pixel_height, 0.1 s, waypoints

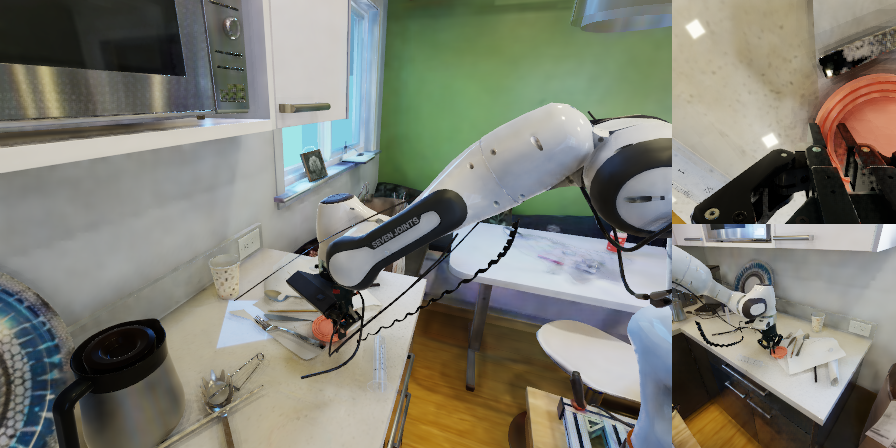R 13 529 654, 3 100 7, -62 -3 79, 15. Camera 554, 0 36 93, 100 -1 0

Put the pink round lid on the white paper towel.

R340331025500500500485
